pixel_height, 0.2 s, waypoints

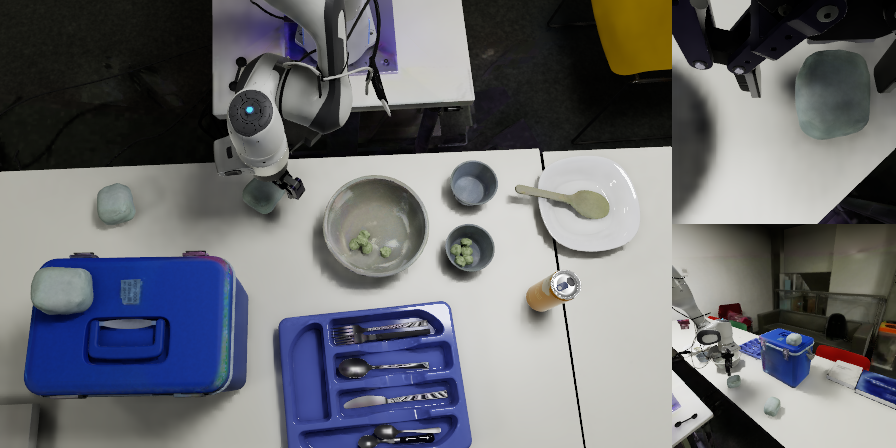R -134 1163 427, 1 100 3, -82 -1 57, 88. Camera 1248, -1 96 28, 100 1 0

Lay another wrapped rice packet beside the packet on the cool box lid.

R266184088497501501501
